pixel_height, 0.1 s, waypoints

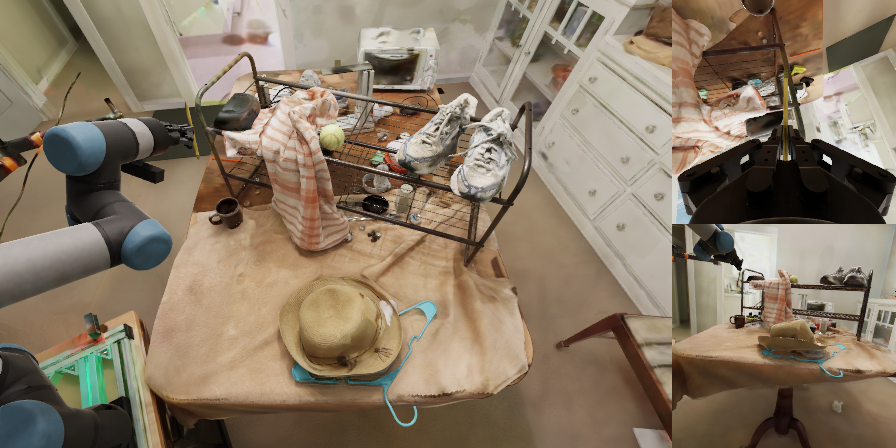R -360 460 610, 16 52 84, -94 -19 29, 6. Camera 849, -1 81 59, 100 1 0

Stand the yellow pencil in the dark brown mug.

R210162268484492491494
